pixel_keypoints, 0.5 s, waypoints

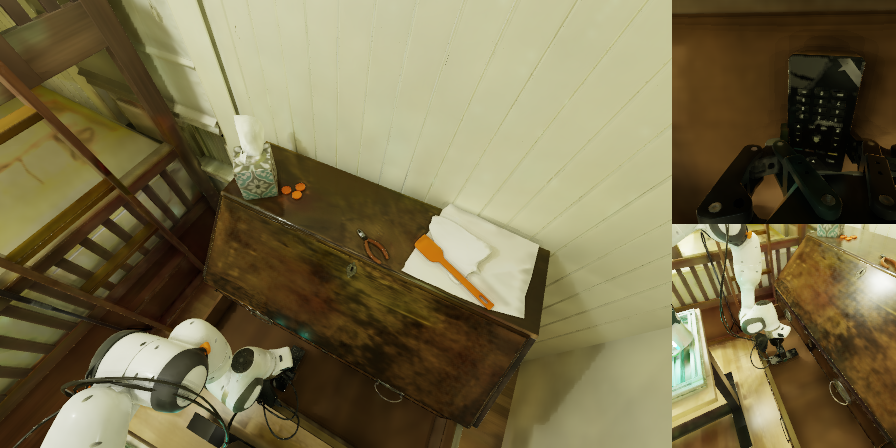R -185 568 1117, 26 50 82, -86 -27 43, 55. Camera 1021, 0 -51 -86

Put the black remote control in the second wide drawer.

R440712499457720505449712492
